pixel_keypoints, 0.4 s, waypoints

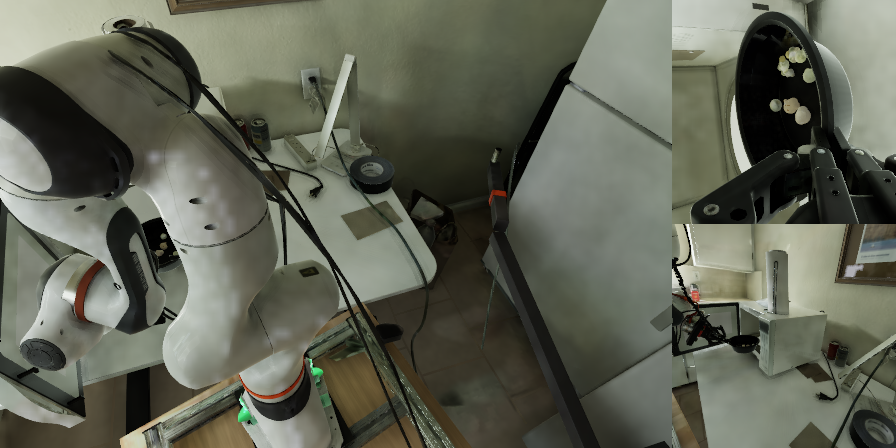R -459 110 888, -3 -27 96, 5 96 27, 8. Camera 862, 0 -67 -74

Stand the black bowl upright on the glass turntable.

R280573541301539537303550534
